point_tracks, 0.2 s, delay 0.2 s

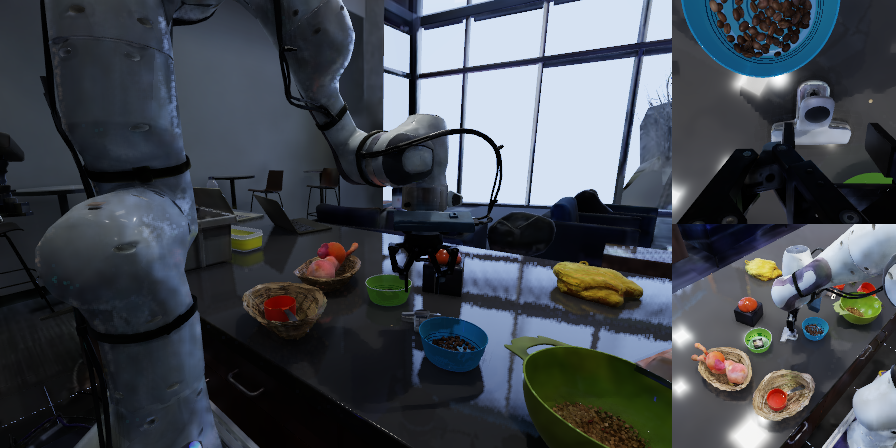R 179 135 684, 3 98 21, -98 -2 20, 57. Camera 370, -2 -98 -21
0: (423.0, 232.8, 0.660)
1: (440.5, 289.3, 0.677)
2: (402.5, 287.3, 0.692)

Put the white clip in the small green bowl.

0: (424.3, 233.4, 0.662)
1: (441.4, 289.8, 0.679)
2: (403.7, 287.6, 0.694)
